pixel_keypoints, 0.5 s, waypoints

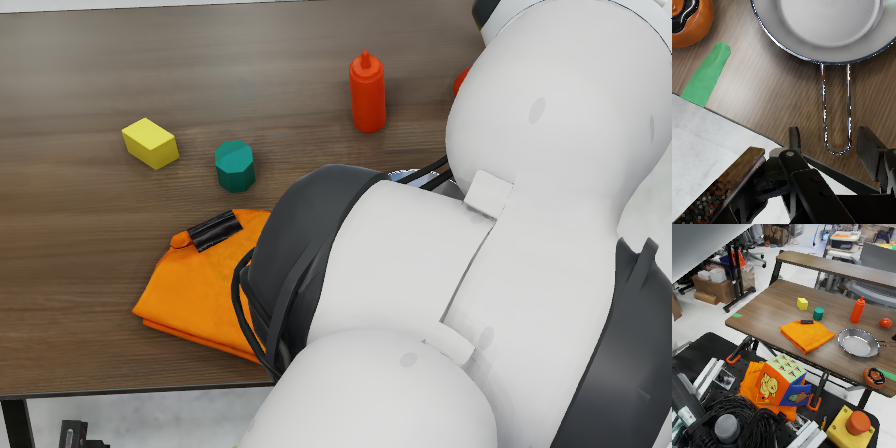R 194 -50 1035, -35 61 71, -48 -77 42, 45. Camera 930, 0 -47 -88

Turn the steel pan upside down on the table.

R750298516703458515669389512
